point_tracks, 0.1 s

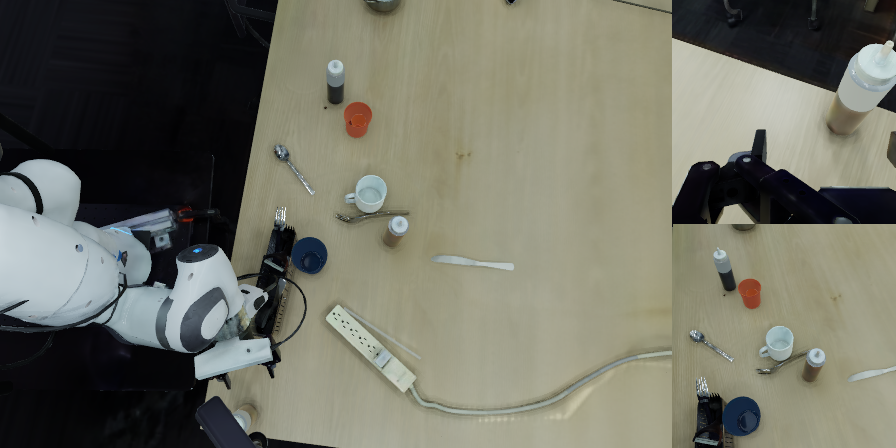R -177 328 945, 17 82 54, -97 23 -5, 87. Camera 1166, 0 -24 -97
0: (234.7, 341.8, 0.880)
1: (276.4, 374.6, 0.948)
2: (226.1, 387.4, 0.942)

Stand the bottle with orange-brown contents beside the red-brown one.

0: (245.7, 327.7, 0.881)
1: (286.4, 361.7, 0.948)
2: (236.0, 374.5, 0.942)
